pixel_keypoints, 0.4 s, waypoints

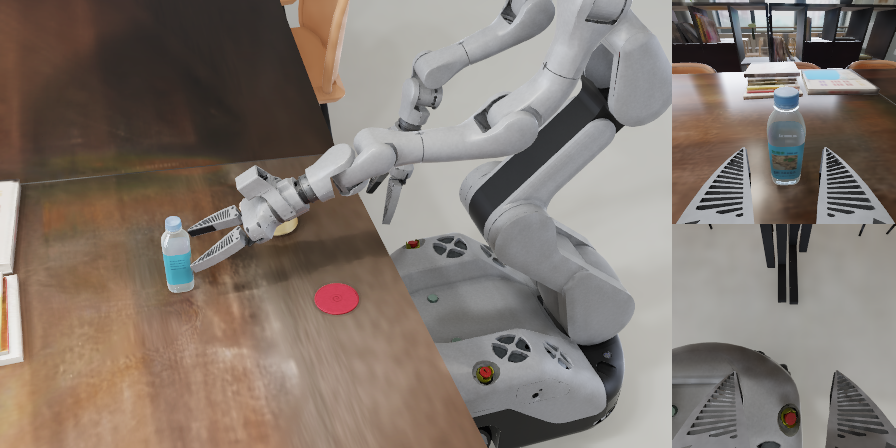R 109 -48 2621, -28 79 55, -28 -61 74, 119. L -275 48 2011, -87 46 19, -17 -63 76, 95. Base. Camera 1408, 0 -77 -63

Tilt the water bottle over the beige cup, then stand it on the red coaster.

R556415500551497500534448500 L396508504344524503346577505 B500500500
